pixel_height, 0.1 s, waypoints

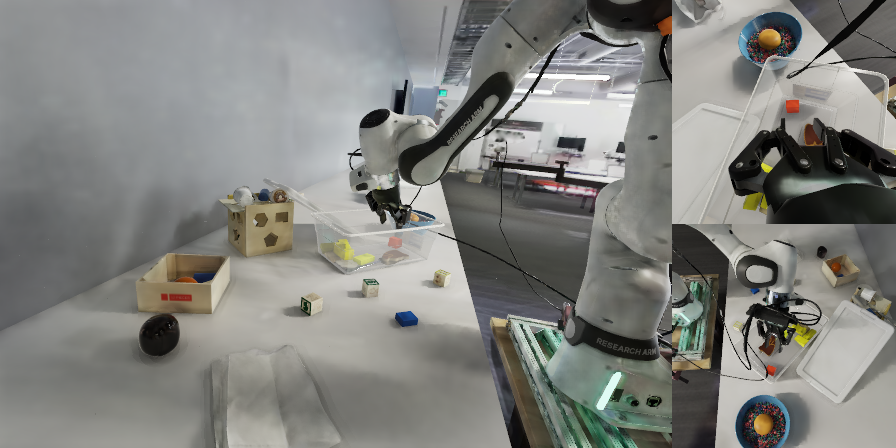R 184 264 909, 29 83 48, 74 12 -66, 52. Camera 358, 2 29 96, 100 -8 0

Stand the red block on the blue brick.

R392226082499500500499
